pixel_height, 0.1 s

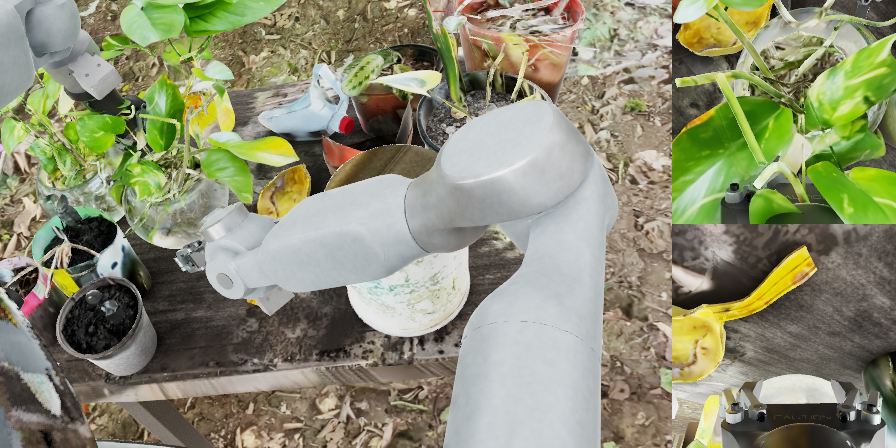R -344 814 598, -48 65 59, -78 0 -63, 77. L -431 763 717, 10 99 2, -68 8 -73, 0. Camera 867, -14 80 59, 99 17 0

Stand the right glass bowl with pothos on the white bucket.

R197219078505501504498 L161169097497503497500
